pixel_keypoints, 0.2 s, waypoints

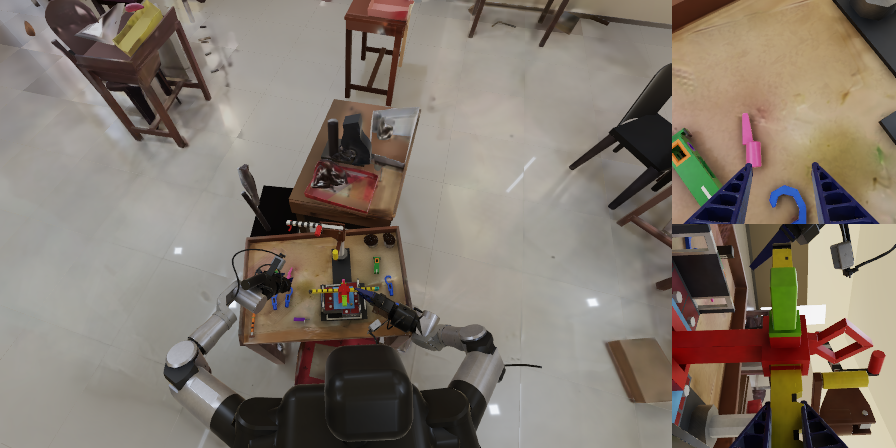R 83 259 1223, -89 -39 24, -1 -51 -86, 20. L -200 216 1301, 37 -12 92, 87 38 -30, 40. Camera 1338, -2 -50 -87

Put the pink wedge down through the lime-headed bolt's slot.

R550620500521601493522598507 L434595517457586515443574517
